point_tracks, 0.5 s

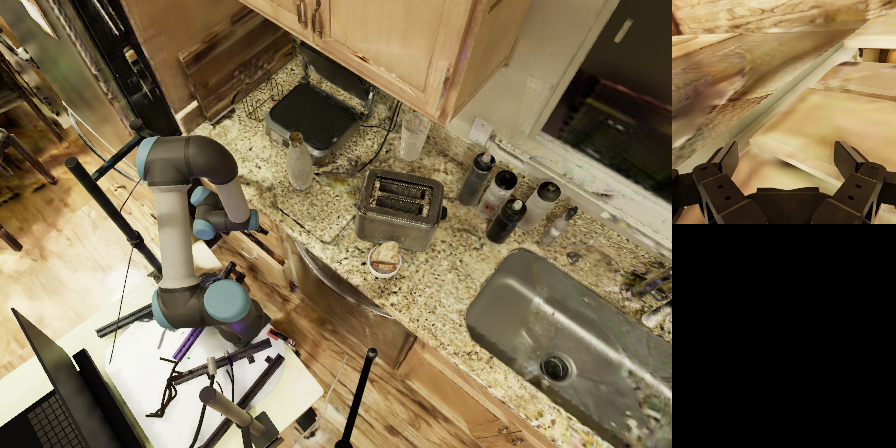R -292 21 1820, 68 43 59, -51 -29 81, 83. Camera 1435, 0 -46 -89
0: (237.2, 216.1, 1.749)
1: (267.0, 233.4, 1.778)
2: (257.0, 225.5, 1.862)

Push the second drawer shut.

0: (239.2, 214.2, 1.752)
1: (268.9, 231.6, 1.781)
2: (258.7, 223.7, 1.865)
